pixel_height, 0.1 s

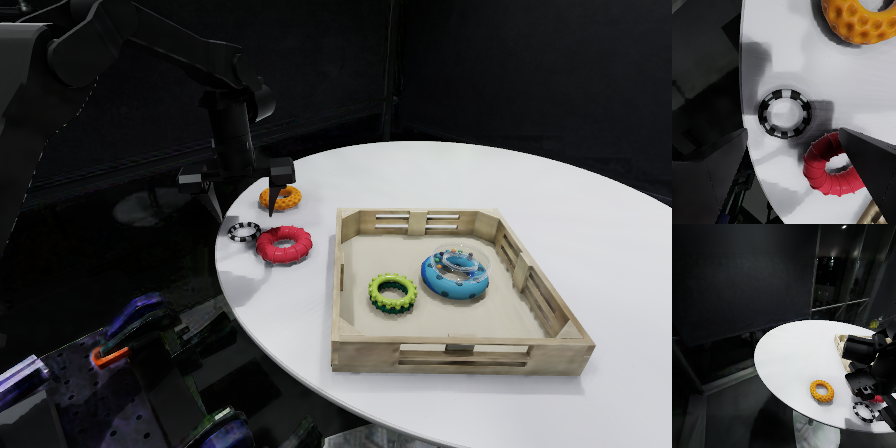R -163 321 565, 2 100 -1, 99 -2 17, 83. Camera 367, 0 52 85, 100 1 0

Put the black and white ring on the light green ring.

R242214044499495501501
